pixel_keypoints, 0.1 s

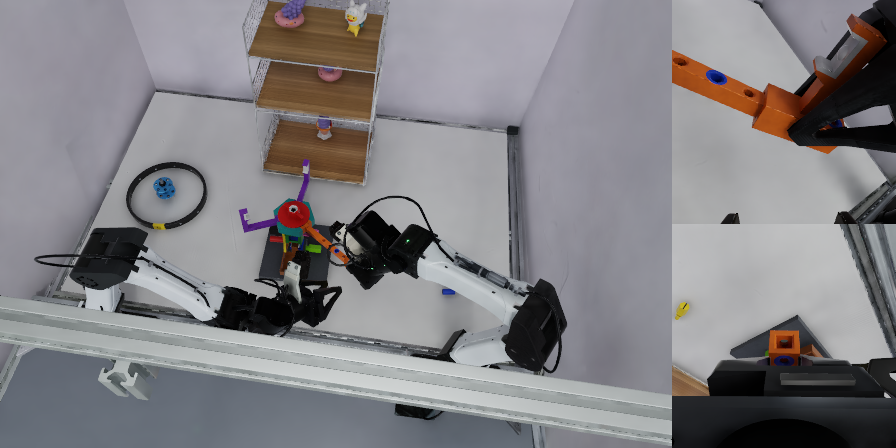R 48 95 1159, -33 20 92, -67 63 -38, 22. L -13 138 1138, 76 -35 55, 64 21 -74, 43. Camera 1202, 1 -54 -84

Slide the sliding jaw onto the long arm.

R543550497523556494517565501 L449633500504604498484588502
